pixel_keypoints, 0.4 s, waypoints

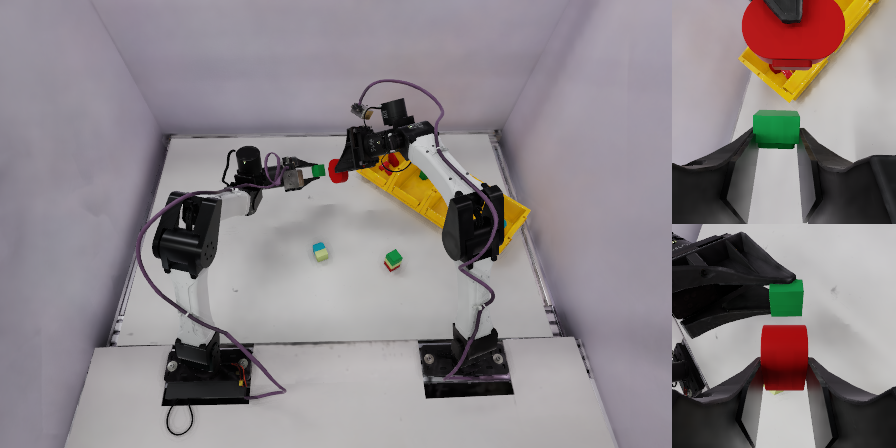R 17 -151 968, -81 7 58, 56 -18 81, 31. L -58 -144 1014, 96 -18 21, 16 98 11, 31. Camera 947, 0 -51 -86

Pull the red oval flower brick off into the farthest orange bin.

R566389517534399565540395532 L436433501479429498478418502
